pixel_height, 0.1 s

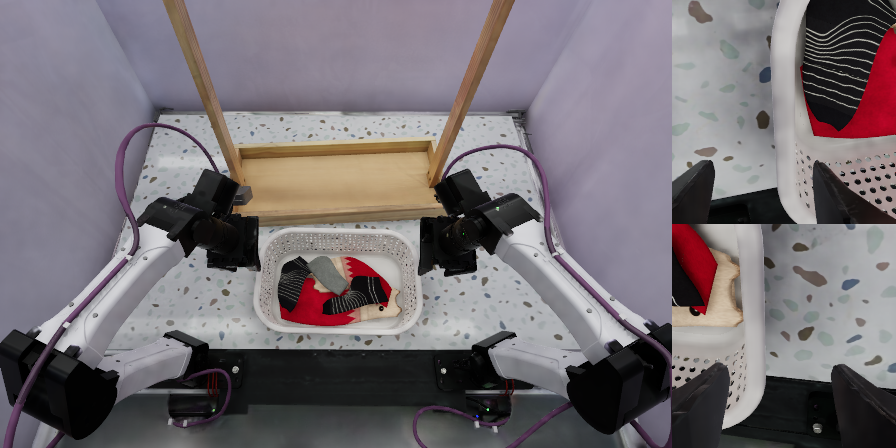R 207 721 295, -14 96 22, 99 15 0, 51. L -186 725 305, 21 94 27, 98 -20 -6, 50. Camera 859, 0 88 48, 100 0 0

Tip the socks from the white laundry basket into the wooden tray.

R426273125477497505499 L250270122471502500499
